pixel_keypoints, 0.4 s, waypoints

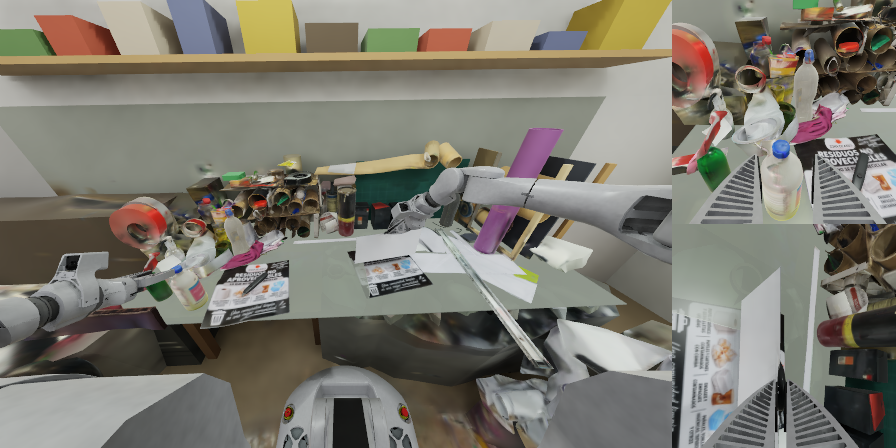R 235 29 797, -28 43 86, -18 -90 39, 8. L -548 154 582, -5 -1 100, 100 -5 5, 59. Base. Camera 651, -2 -86 -51

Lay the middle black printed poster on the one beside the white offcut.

R587533399571564384569558384 L281594500340573500309575500 B500500500
